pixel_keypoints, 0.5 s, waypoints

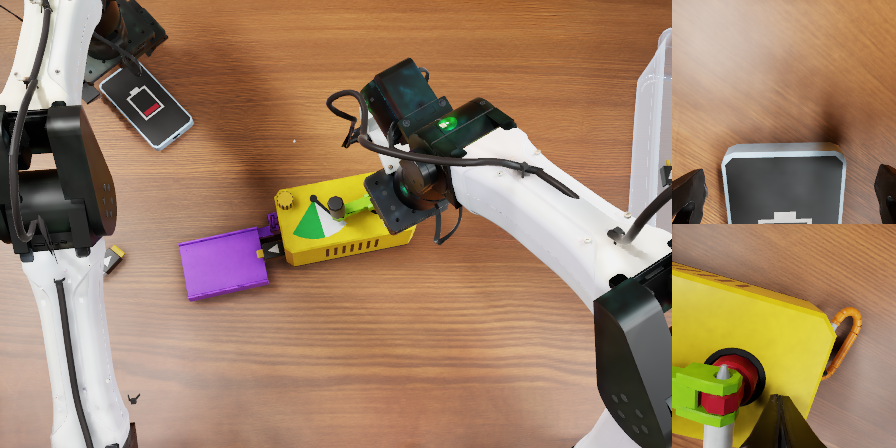R 77 -26 880, -12 16 98, 88 -44 18, 0. L -284 -201 985, -10 21 97, 73 -65 21, 80. Camera 906, 1 -31 -95

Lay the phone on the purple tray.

R591453526566498522580487521 L268215513317244512255315510
